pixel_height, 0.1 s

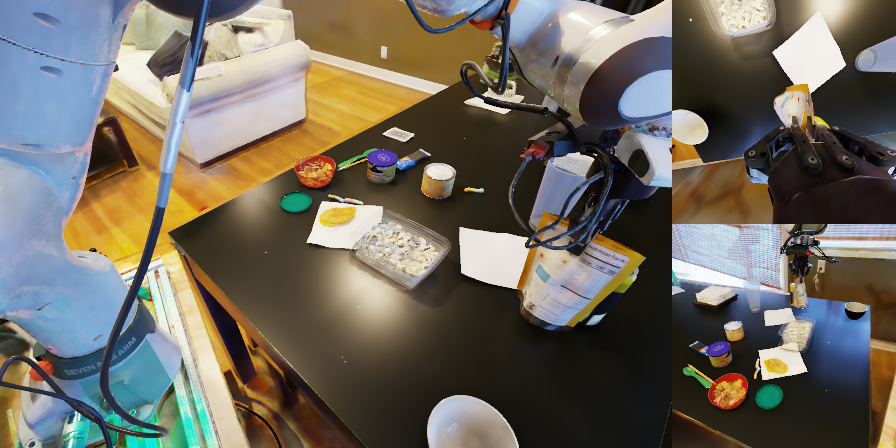R 375 387 385, 4 100 3, 81 -5 59, 21. Camera 573, -2 66 75, 100 2 0

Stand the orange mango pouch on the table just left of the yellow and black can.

R579243182500500500479
